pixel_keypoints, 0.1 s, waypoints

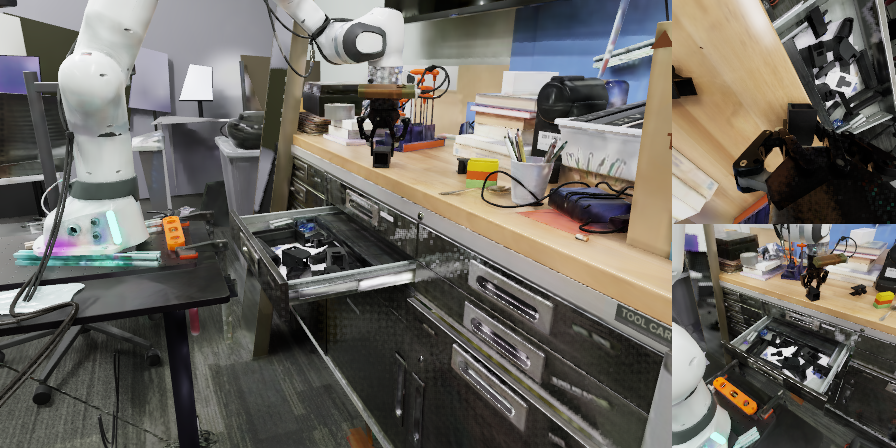R 121 -188 1273, -1 95 31, -99 -5 14, 45. Camera 257, 0 -95 -31

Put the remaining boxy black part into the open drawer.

R549304491551375493542375489
